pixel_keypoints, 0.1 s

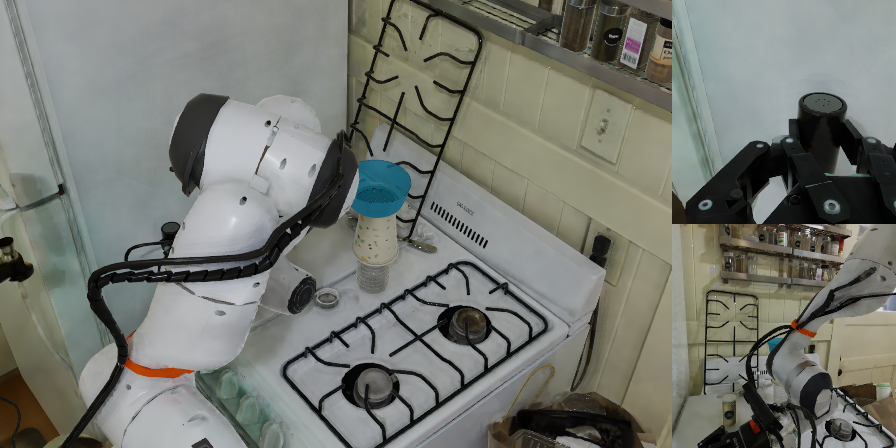R -309 30 1482, -74 -25 62, 65 -49 58, 39. Camera 1084, 0 -76 -65

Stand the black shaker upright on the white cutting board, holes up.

R381549496325538492356508500
